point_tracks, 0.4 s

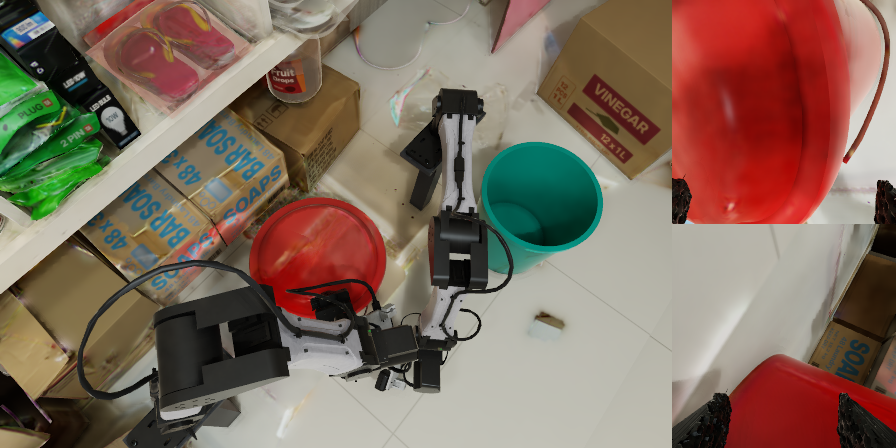R 47 289 1085, -90 13 41, -43 -12 -90, 55. L -7 173 871, -17 -17 97, 25 94 21, 86. Camera 1163, 0 -41 -91
0: (405.0, 345.1, 1.036)
1: (362.0, 344.4, 1.119)
2: (349.7, 348.2, 1.052)
10: (343.9, 342.3, 0.755)
11: (339.3, 340.4, 0.882)
12: (325.2, 289.9, 0.860)

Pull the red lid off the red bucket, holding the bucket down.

0: (402.9, 342.5, 1.044)
1: (358.8, 340.2, 1.123)
2: (347.9, 344.5, 1.055)
10: (345.6, 342.6, 0.755)
11: (339.3, 338.6, 0.883)
12: (326.8, 288.3, 0.857)
